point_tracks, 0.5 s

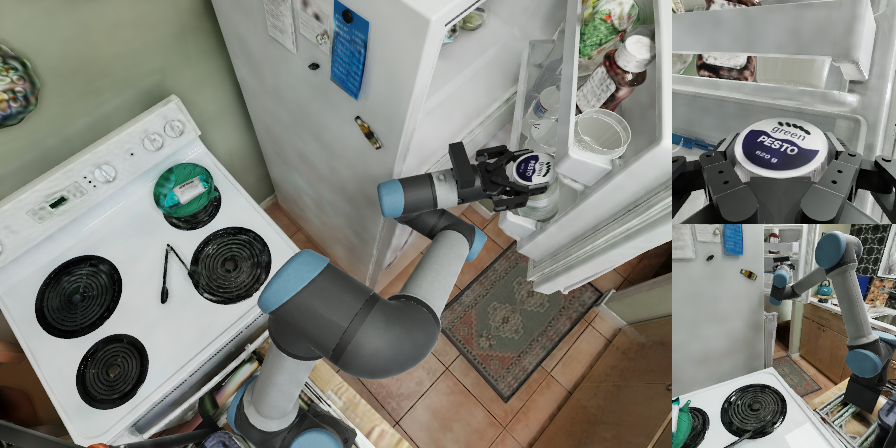R 384 -103 725, 97 -19 -14, 9 85 -52, 71. Camera 1099, 0 -40 -92
0: (471.1, 183.2, 0.742)
1: (526.5, 153.0, 0.749)
2: (543.6, 189.7, 0.701)

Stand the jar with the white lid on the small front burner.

0: (458.1, 186.2, 0.752)
1: (516.2, 156.1, 0.732)
2: (526.2, 175.7, 0.703)
